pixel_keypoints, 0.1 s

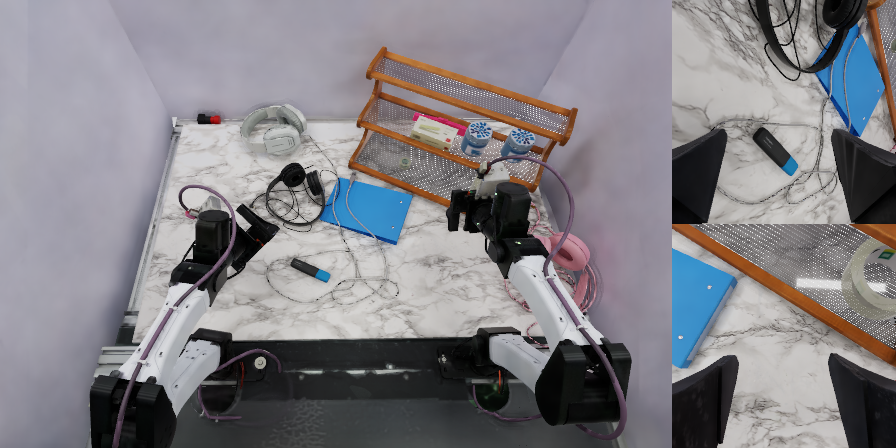R 315 -34 945, -12 -49 87, 99 -11 7, 75. L -180 35 938, 21 -37 90, 68 -60 -41, 89. Camera 956, 1 -49 -87

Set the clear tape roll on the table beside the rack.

R657509521616480520649460510
